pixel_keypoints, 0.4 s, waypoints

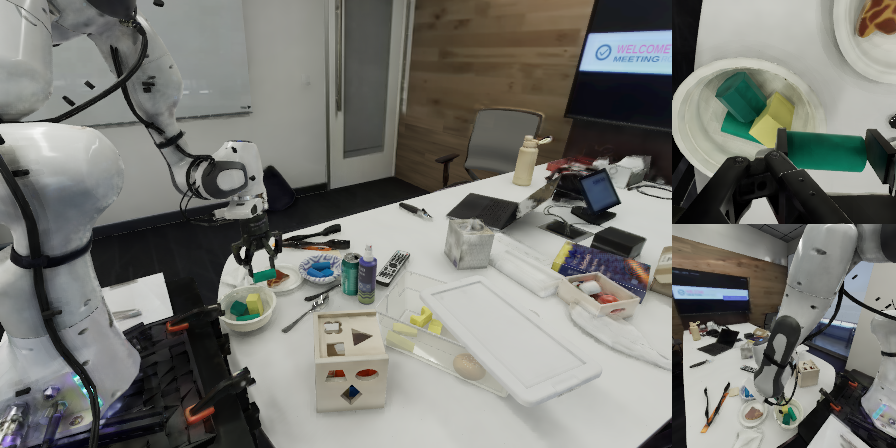R -202 127 949, 8 95 30, 81 -24 53, 59. Camera 655, 0 -90 -45

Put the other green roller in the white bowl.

R409531409406595445422591414
